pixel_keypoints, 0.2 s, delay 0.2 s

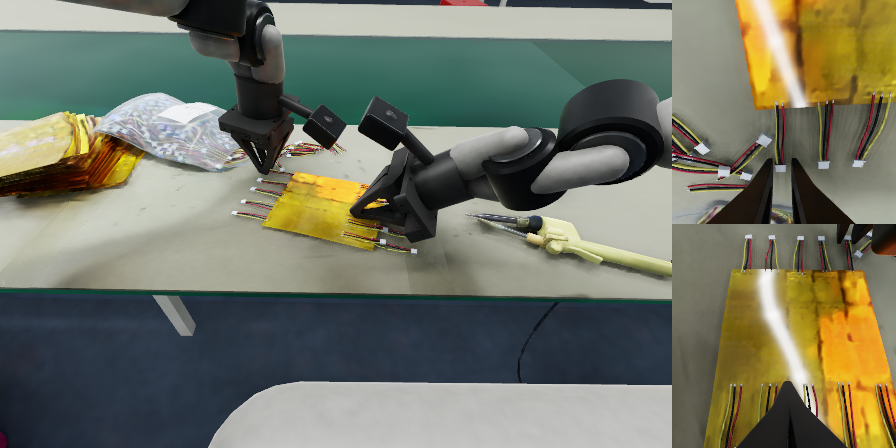R 30 -16 419, -76 27 58, 27 -69 67, 0. L -104 -87 489, -10 67 74, -34 67 -65, 11. Base. Camera 302, 1 -70 -72

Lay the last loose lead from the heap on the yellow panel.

L423294495425421499434406493 B500500500
